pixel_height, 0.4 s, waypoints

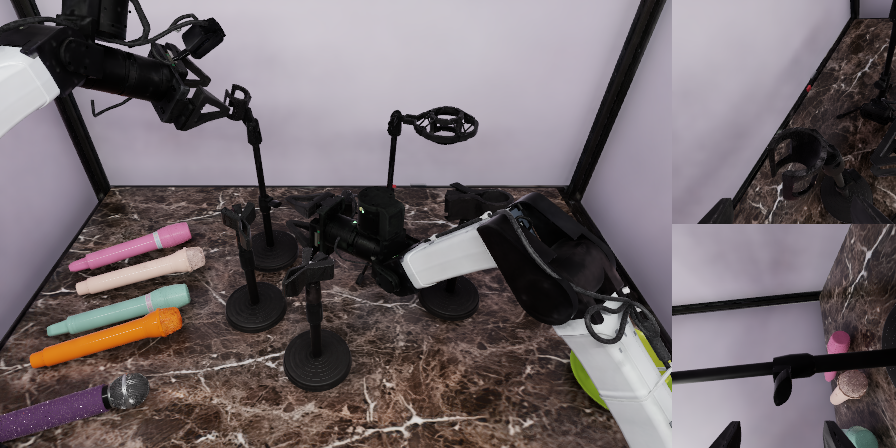R -83 506 642, -83 2 56, -4 100 -9, 50. L -197 294 667, 61 50 61, 51 34 -79, 69. Camera 648, -1 64 77, 100 1 0

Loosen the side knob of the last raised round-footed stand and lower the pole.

R283210137500500499499 L225100339500500501501
